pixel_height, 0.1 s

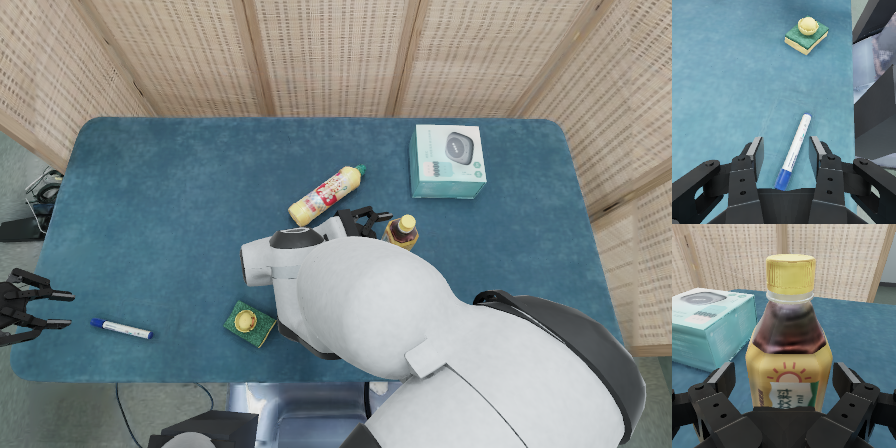R 140 740 255, 90 34 29, 31 0 -95, 85. L -507 707 93, 64 76 3, 18 -11 -98, 40. Camera 853, 1 93 36, 100 -1 0

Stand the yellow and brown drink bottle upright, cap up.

R381240126499501501500 L061310147500500500499
